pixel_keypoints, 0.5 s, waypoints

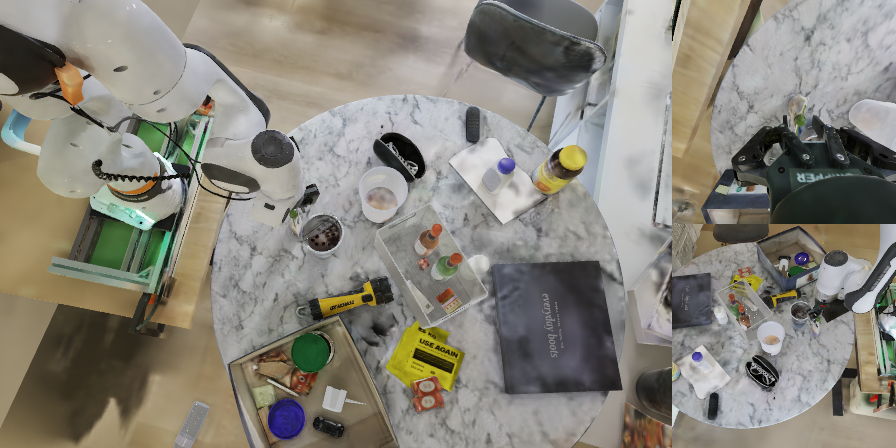R -104 -28 1090, 0 28 96, 93 -36 10, 48. Camera 1166, 0 -29 -96

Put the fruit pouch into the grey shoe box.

R453461516443495514473477514
